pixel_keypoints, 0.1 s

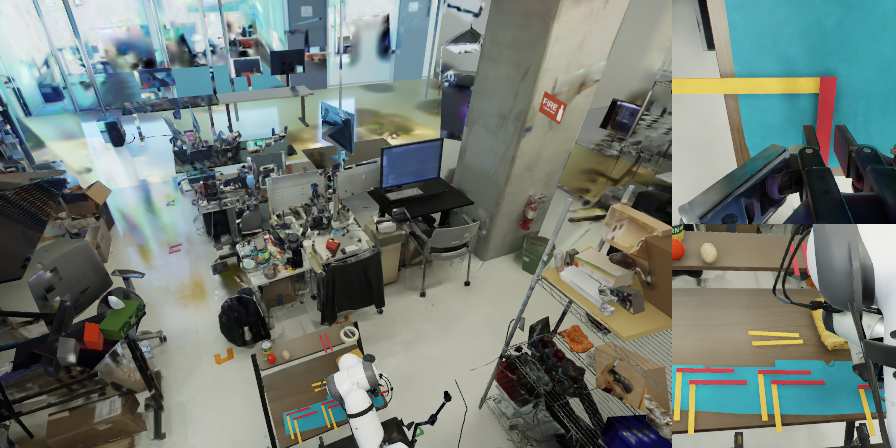R 209 963 2113, 11 79 60, -33 -54 78, 19. Camera 2040, 0 -82 -57

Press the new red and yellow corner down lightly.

R533734501533755504532751497
